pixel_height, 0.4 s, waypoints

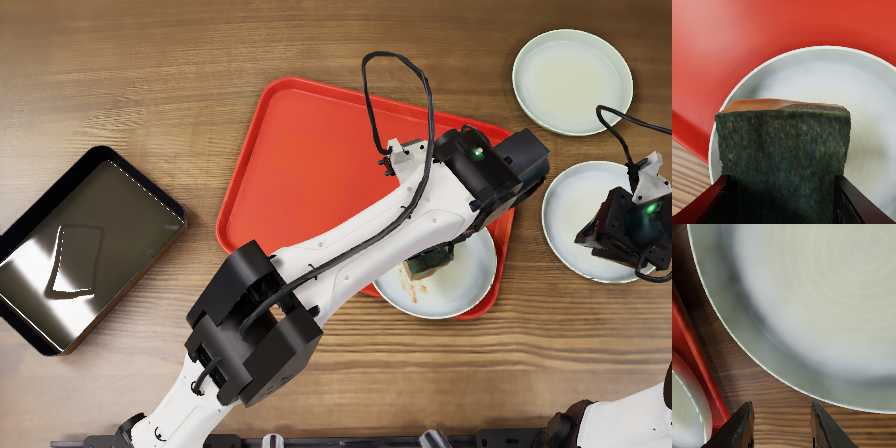R 340 831 245, -35 93 6, 84 34 -41, 27. L 102 791 251, -15 98 16, 92 8 38, 43. Camera 901, 0 95 31, 100 0 0

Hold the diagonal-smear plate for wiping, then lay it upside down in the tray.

R538213073503436504501 L415229110500500500489
